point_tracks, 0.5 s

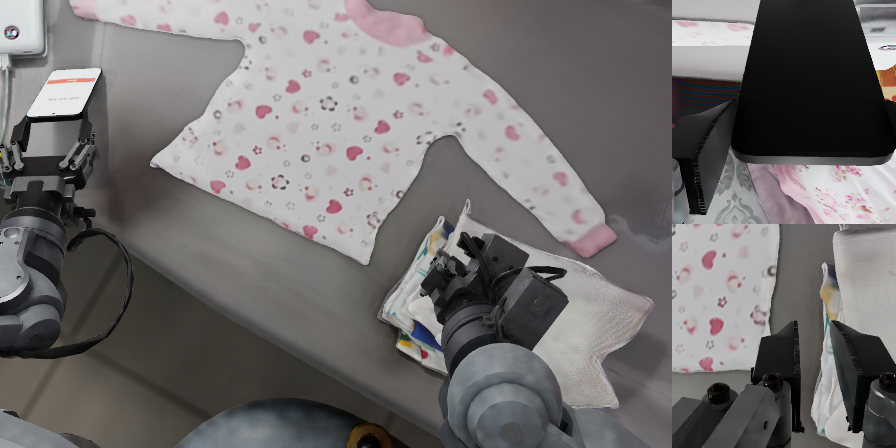R 127 38 1009, -5 -37 93, 83 50 25, 17. L -349 -135 1102, -5 -79 62, -100 4 -2, 70. Camera 1149, 0 -21 -98
0: (465.9, 305.3, 0.898)
1: (433.4, 249.4, 1.005)
2: (459.3, 265.5, 1.014)
10: (42.6, 188.9, 1.028)
11: (21.6, 117.4, 1.101)
12: (94.1, 114.7, 1.103)

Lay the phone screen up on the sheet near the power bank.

0: (465.5, 305.9, 0.898)
1: (432.8, 249.8, 1.005)
2: (459.2, 266.2, 1.014)
10: (47.7, 189.4, 1.035)
11: (34.3, 116.3, 1.107)
12: (93.3, 114.5, 1.107)
